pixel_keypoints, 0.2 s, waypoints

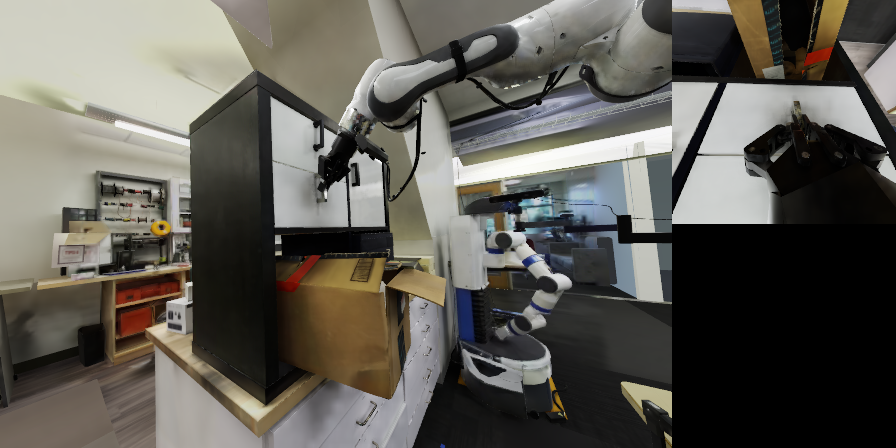R -37 -109 634, -48 81 33, -57 0 -82, 14. Camera 370, -5 -100 5

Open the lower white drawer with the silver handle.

R515386474497444466493442484
